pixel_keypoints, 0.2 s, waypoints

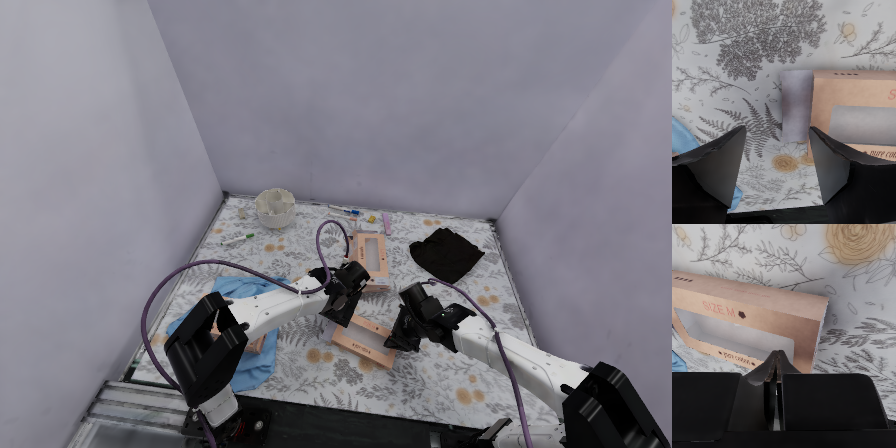R 143 323 731, -32 41 86, 84 55 5, 0. L -17 255 762, 2 34 94, 90 41 -16, 61. Camera 805, 3 -66 -75

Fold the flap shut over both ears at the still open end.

R577678504552679504558685502 L492634513502641516484627508
